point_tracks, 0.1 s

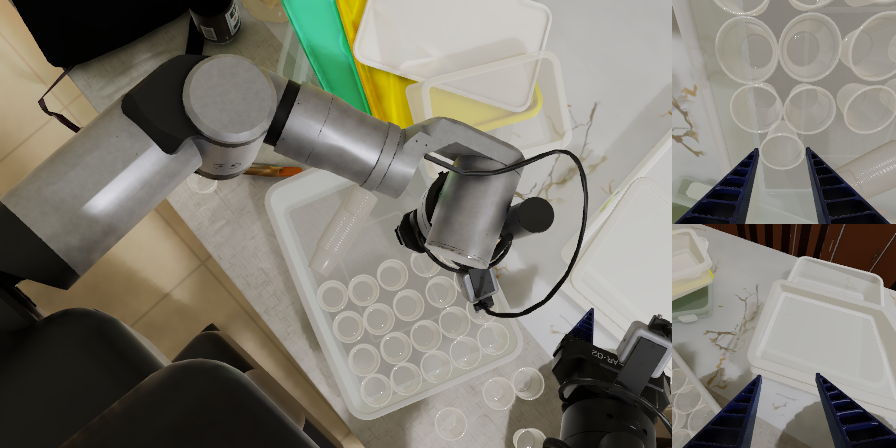R 336 120 780, 36 -60 71, 91 38 -15, 55. L 136 6 923, 0 15 99, -92 38 -6, 48. Camera 965, 0 -15 -99
0: (608.1, 403.3, 0.694)
1: (584.0, 311.5, 0.785)
2: (645.2, 336.5, 0.774)
10: (445.3, 213.9, 0.805)
11: (409.0, 237.1, 0.921)
12: (452.8, 219.0, 0.925)

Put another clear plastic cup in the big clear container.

0: (607.8, 403.4, 0.694)
1: (583.6, 311.6, 0.785)
2: (644.9, 336.5, 0.774)
10: (447.6, 212.7, 0.790)
11: (410.7, 236.5, 0.906)
12: (454.6, 218.2, 0.910)
